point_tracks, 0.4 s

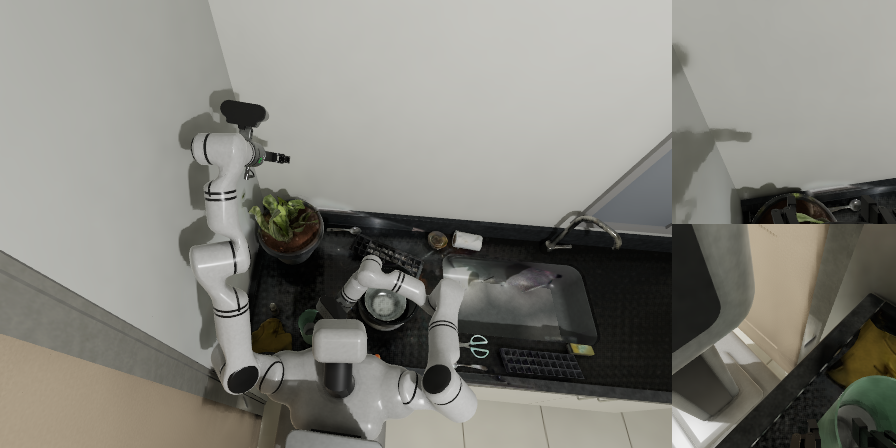R -50 348 1181, -43 69 58, -65 -68 33, 34. L -167 -180 980, 14 -13 98, 97 20 -11, 62. Camera 1358, 2 -50 -86
0: (336.5, 311.0, 1.112)
1: (325.8, 338.0, 1.172)
2: (315.3, 325.0, 1.190)
10: (258.1, 154.7, 0.862)
11: (288.4, 159.7, 0.976)
12: (259.2, 154.3, 0.985)

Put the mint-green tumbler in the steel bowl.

0: (335.6, 312.2, 1.117)
1: (321.9, 335.1, 1.184)
2: (318.0, 330.2, 1.191)
